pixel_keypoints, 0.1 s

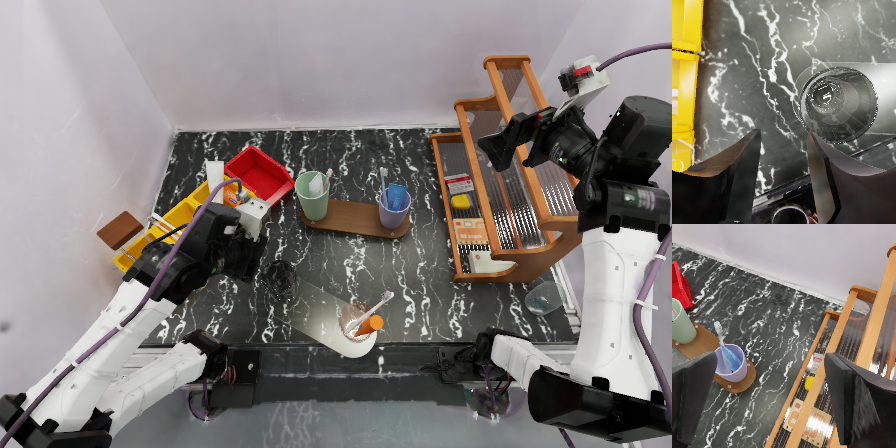R 299 -164 602, -42 -67 62, 90 -38 21, 90. L -183 77 735, 26 -9 96, 90 39 -20, 33. Camera 849, -2 -51 -86

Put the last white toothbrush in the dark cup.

R727418500644377499695344501 L372539506399529520377527501
